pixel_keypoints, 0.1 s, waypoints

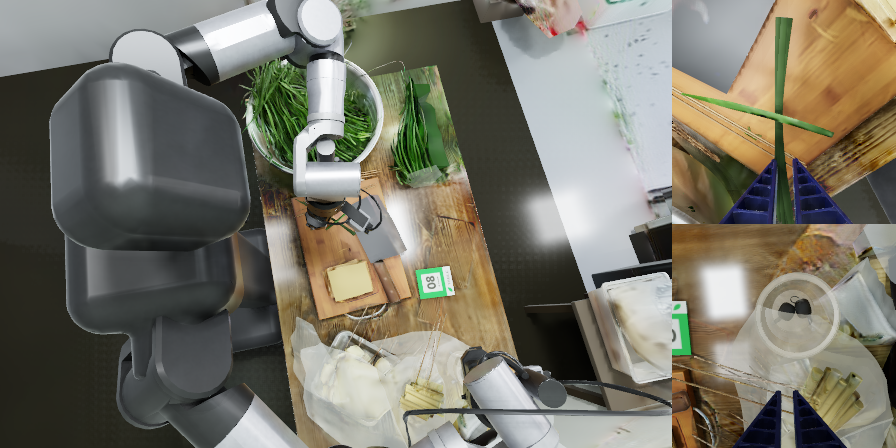R 281 317 788, 21 20 96, 13 96 -23, 11. L -31 -25 970, 0 23 97, -51 83 -20, 13. Camera 1057, 0 -23 -97

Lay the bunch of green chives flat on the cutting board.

R643746500633718499635736501 L492487533490511530495499528
